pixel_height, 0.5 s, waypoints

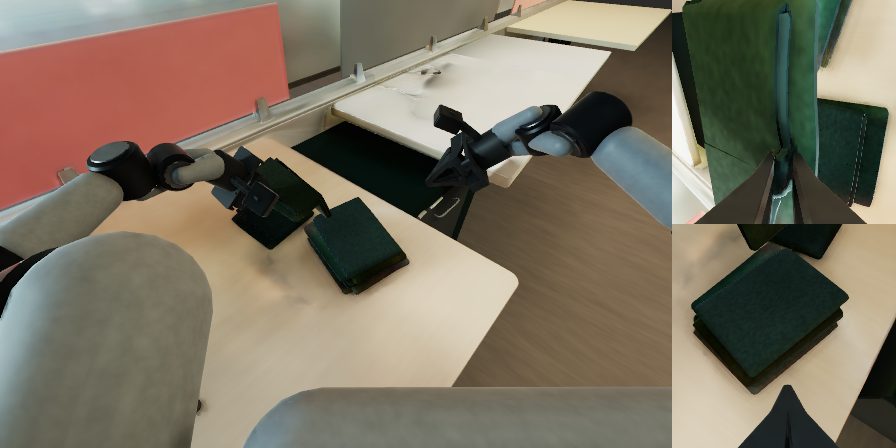R 175 350 468, -69 71 16, 23 0 97, 0. L -141 374 469, 47 78 41, -57 63 -53, 10. Base. Camera 546, -2 70 71, 100 2 0

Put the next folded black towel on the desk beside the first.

R431182196500500500500 L184203146500475501490 B500500500
